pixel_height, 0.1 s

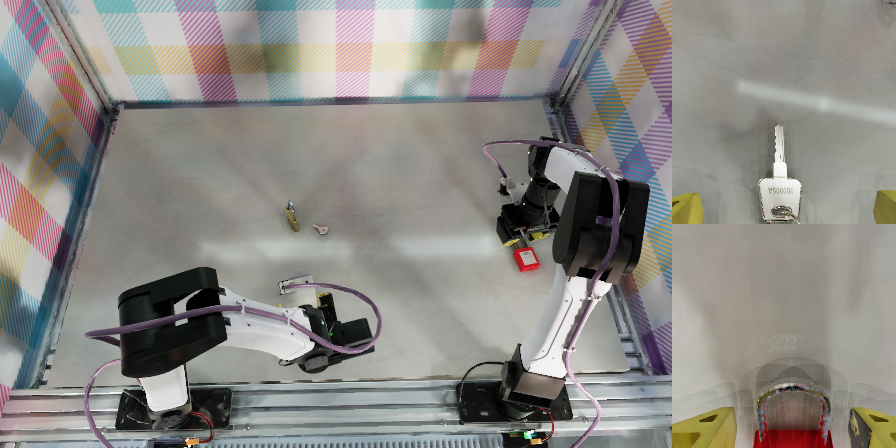R 397 926 517, 1 99 -11, 98 1 20, 46. L -70 913 361, -20 64 74, 96 0 26, 69. Camera 948, 0 86 51, 100 0 0

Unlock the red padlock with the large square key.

R520239021500500500501 L294303043505496504501
